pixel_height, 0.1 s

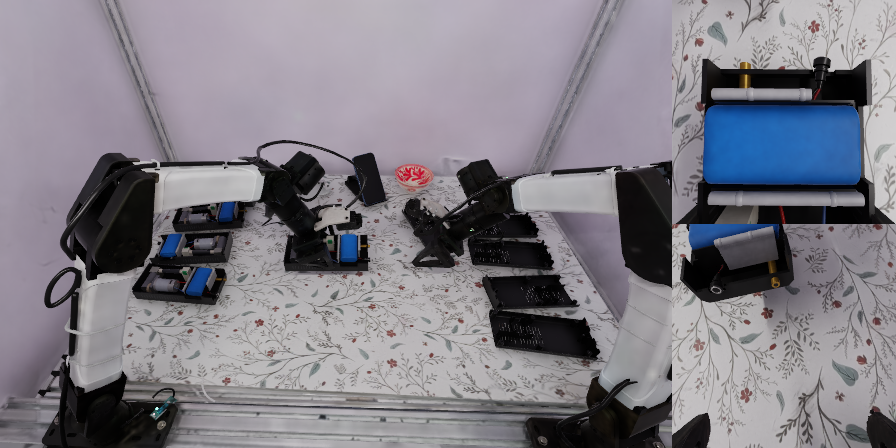R 178 553 535, -70 70 12, 21 4 98, 94. L -23 553 527, 51 86 4, -4 6 -100, 84. Camera 643, -1 67 74, 100 1 0

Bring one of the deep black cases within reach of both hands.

R418248086502488501500 L345240106505500492487
